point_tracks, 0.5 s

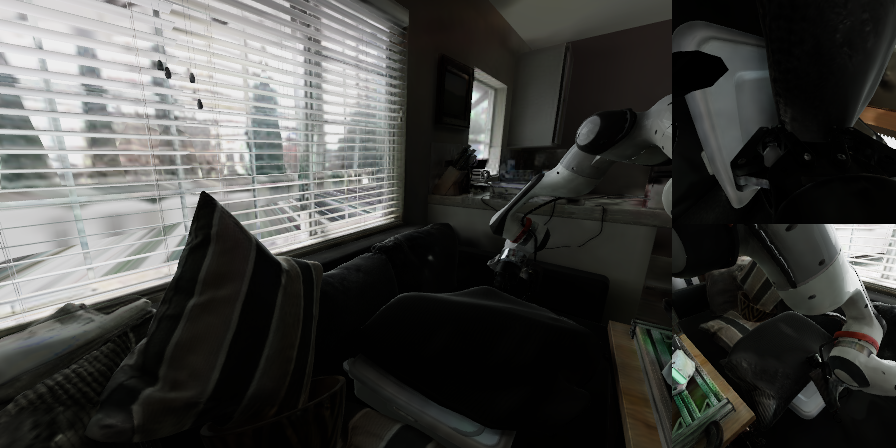R 539 276 928, -58 71 -40, -39 -68 -62, 58. Camera 858, -2 -98 -22
0: (505.6, 277.1, 0.977)
1: (494.4, 310.3, 0.953)
2: (493.7, 299.0, 0.904)

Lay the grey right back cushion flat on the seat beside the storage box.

0: (506.5, 277.2, 0.977)
1: (495.0, 310.9, 0.955)
2: (494.8, 298.1, 0.900)
